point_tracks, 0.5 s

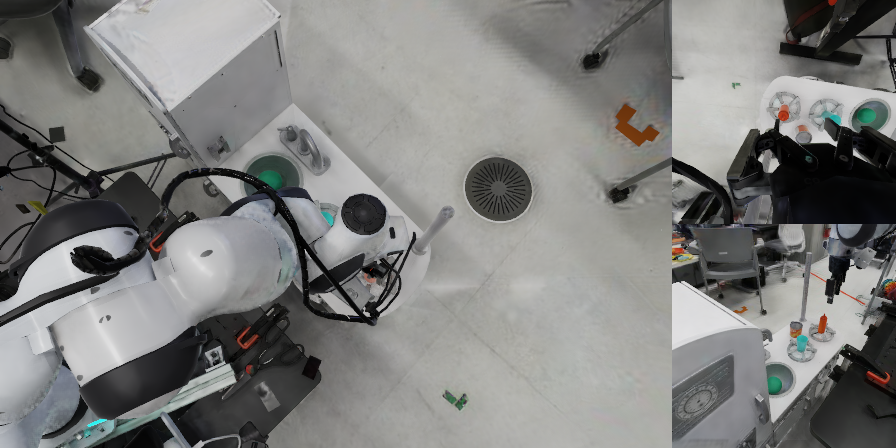R 40 82 1157, -1 28 96, -81 -57 16, 78. Camera 1376, 0 -23 -97
0: (358.1, 249.5, 1.042)
1: (374.5, 277.0, 1.149)
2: (336.3, 249.9, 1.164)

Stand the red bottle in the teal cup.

0: (375.2, 253.9, 1.099)
1: (390.5, 276.2, 1.209)
2: (352.1, 252.9, 1.222)
